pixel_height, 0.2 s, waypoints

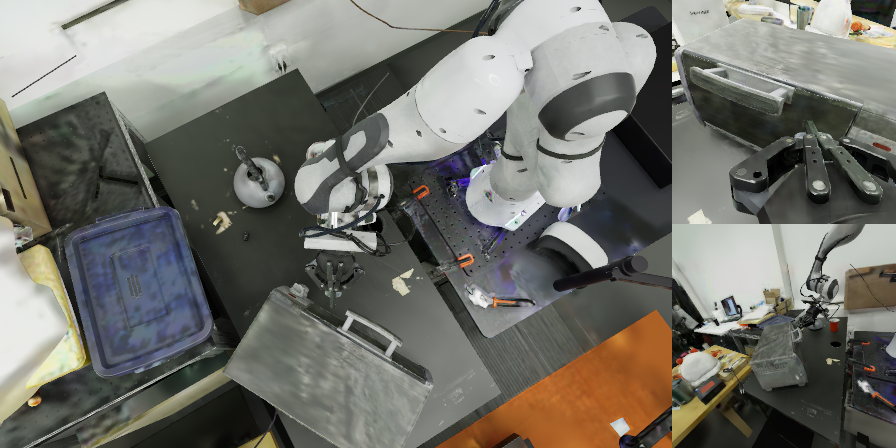R -4 995 97, -6 49 -87, -100 0 7, 0. Camera 1187, 0 97 26, 100 0 0

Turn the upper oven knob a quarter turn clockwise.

R328308180503502500501
